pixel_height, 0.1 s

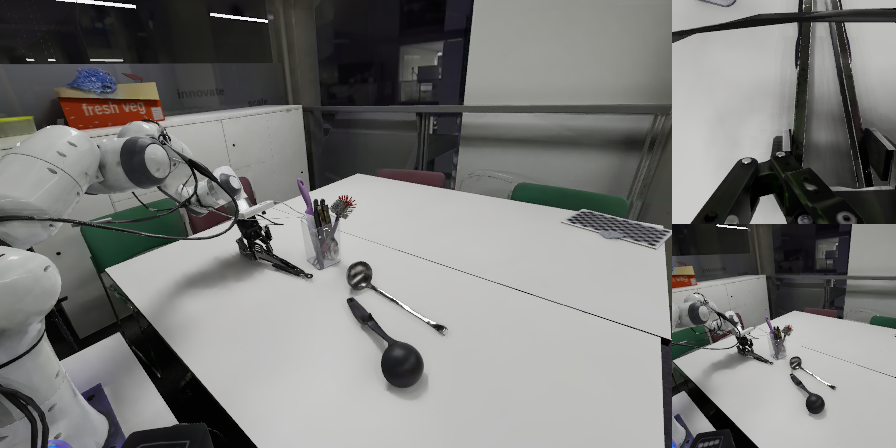R -300 563 992, 38 88 -29, -60 -1 -80, 58. Camera 587, -3 42 91, 100 6 0

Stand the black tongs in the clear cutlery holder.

R264255022501500501459
